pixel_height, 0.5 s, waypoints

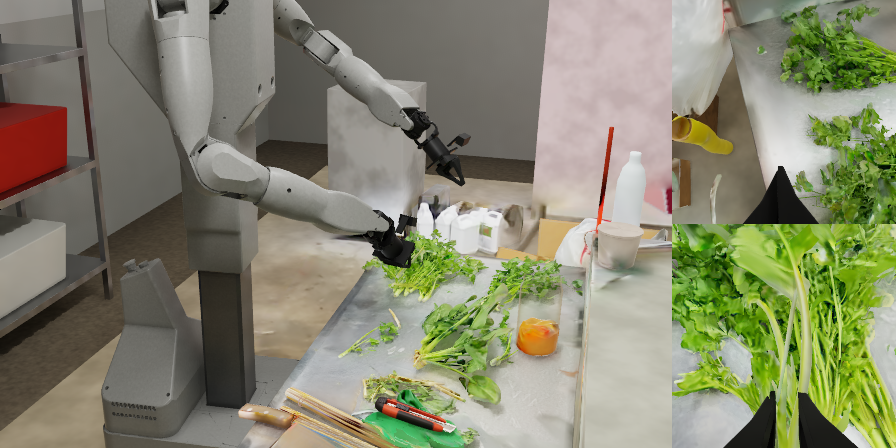R 187 826 1946, 43 71 55, 78 1 -63, 13. L 358 659 2158, 60 70 -39, -55 1 -83, 0. Base. Head -17 66. Camera 893, 0 34 94, 100 0 0

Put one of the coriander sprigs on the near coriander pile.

R406267062500500500499 L461182233500500500500 B500500500
